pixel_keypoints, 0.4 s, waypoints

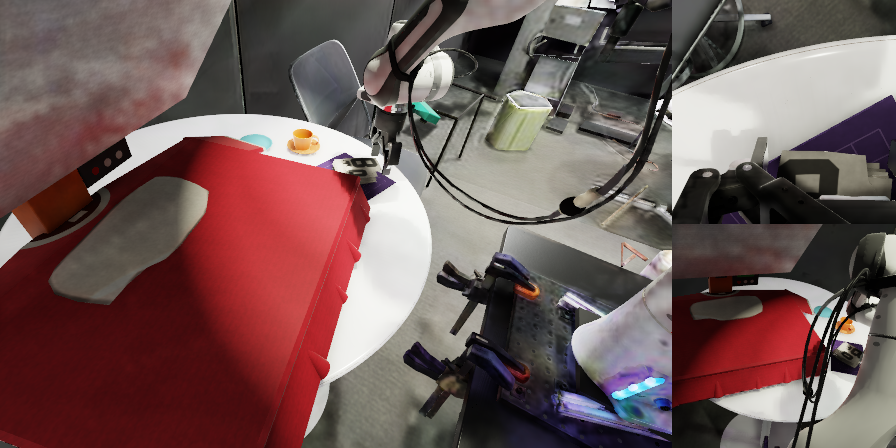R 120 -161 915, -10 73 68, 24 68 -69, 84. Camera 526, 10 -72 -69

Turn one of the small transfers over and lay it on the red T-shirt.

R551351501536396501549428501
